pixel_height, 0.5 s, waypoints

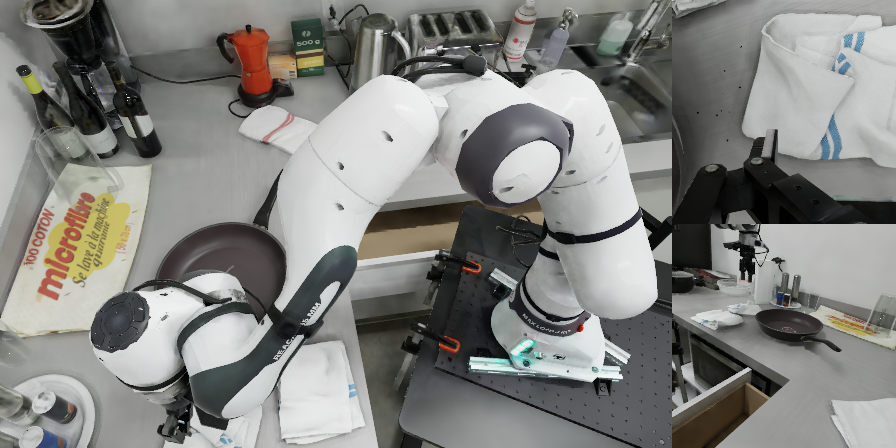R -234 805 207, 0 100 0, -18 0 -98, 80. Camera 976, 0 81 59, 100 0 0

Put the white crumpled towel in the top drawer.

R199406127500500500501
